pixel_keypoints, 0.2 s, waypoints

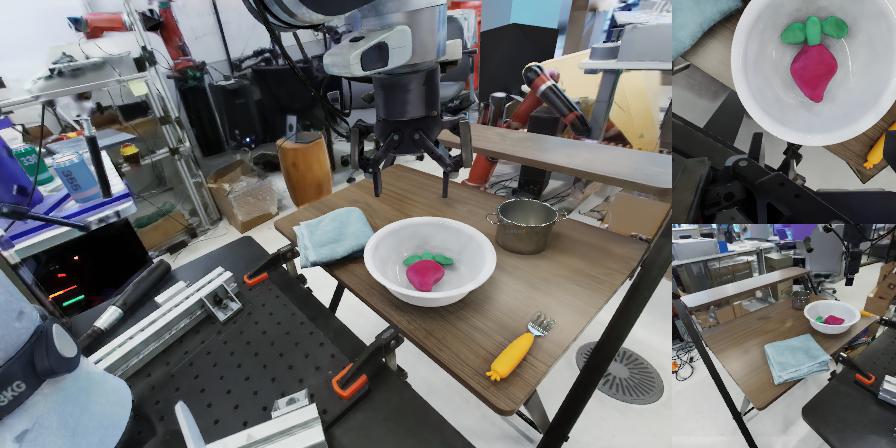R 103 -41 456, 16 83 53, 94 4 -35, 87. Camera 420, -15 -83 -53

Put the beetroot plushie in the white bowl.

R565323491531455495612458490
